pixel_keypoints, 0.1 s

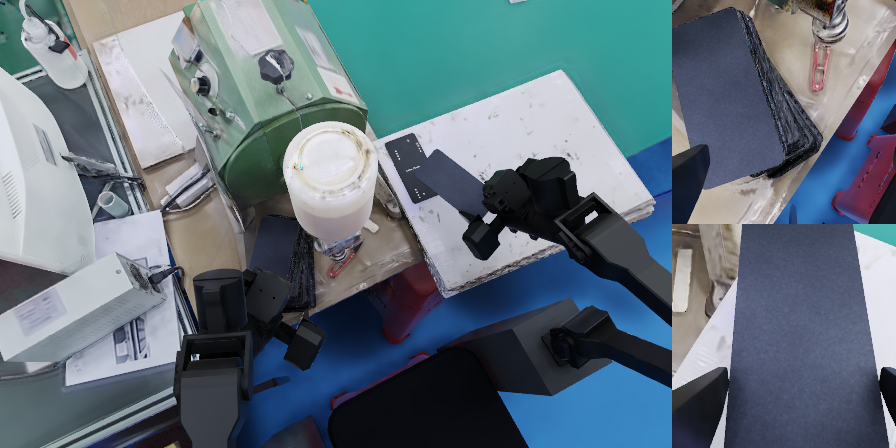R 253 -43 858, -47 -26 84, 67 -73 15, 68. L -89 120 744, 25 -23 94, 87 48 -11, 86. Camera 955, 0 -30 -95

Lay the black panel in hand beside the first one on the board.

R685449531623443534657408531 L395642521456609519398578519
